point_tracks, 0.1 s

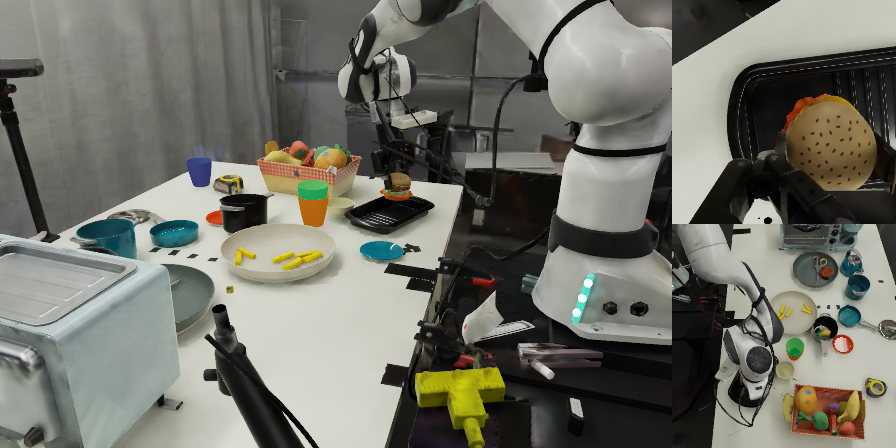R 162 -104 1352, 16 97 20, -74 25 -63, 67. Camera 503, 0 -93 -38
0: (391.3, 139.0, 1.328)
1: (408.4, 181.2, 1.379)
2: (386.7, 188.0, 1.325)

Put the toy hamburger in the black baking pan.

0: (394.9, 140.9, 1.329)
1: (407.0, 184.6, 1.368)
2: (395.5, 188.3, 1.339)
